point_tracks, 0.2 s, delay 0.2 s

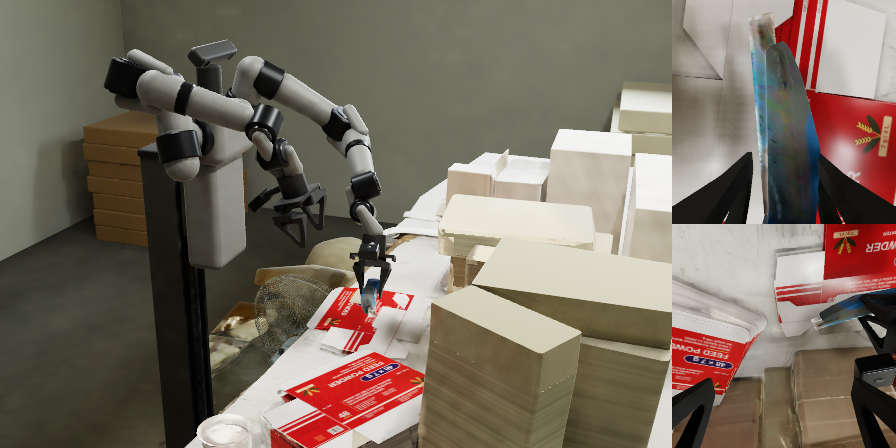R -54 20 1600, 30 90 31, 37 -41 83, 85. L 81 160 1772, -6 99 -9, -99 -4 16, 38. Camera 841, 0 -94 -34
0: (291.6, 180.5, 1.563)
1: (299.5, 244.6, 1.556)
2: (319.9, 223.4, 1.643)
10: (373.9, 241.4, 1.783)
11: (358.6, 292.7, 1.776)
12: (383.6, 294.2, 1.767)

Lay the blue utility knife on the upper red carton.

0: (291.6, 180.5, 1.563)
1: (299.5, 244.8, 1.555)
2: (320.1, 223.3, 1.644)
10: (374.4, 244.4, 1.782)
11: (366.7, 296.2, 1.773)
12: (375.3, 296.8, 1.770)
